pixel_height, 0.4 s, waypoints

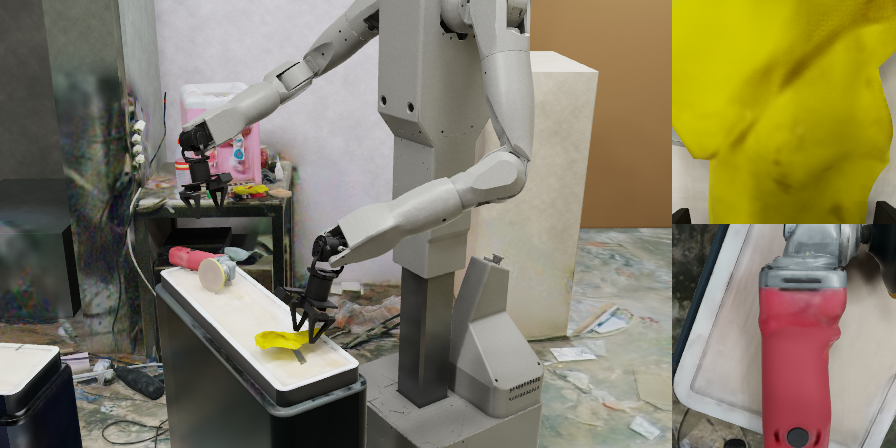R -367 688 1991, 18 96 -19, -59 -5 -81, 89. L -73 835 1539, -28 94 -17, -53 0 85, 67. Base. Camera 1559, 0 34 94, 100 0 0

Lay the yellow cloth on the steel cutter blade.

R209212871500500500501 L316340716500501499496 B500500500
